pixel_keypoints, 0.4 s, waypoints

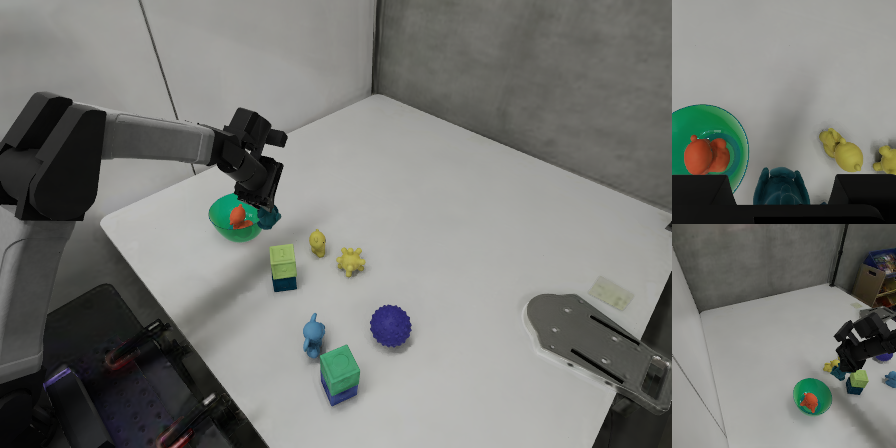R -161 -35 839, 21 22 95, 93 25 -26, 21. Camera 721, 0 -73 -69

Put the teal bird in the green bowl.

R385429572408449559415452566
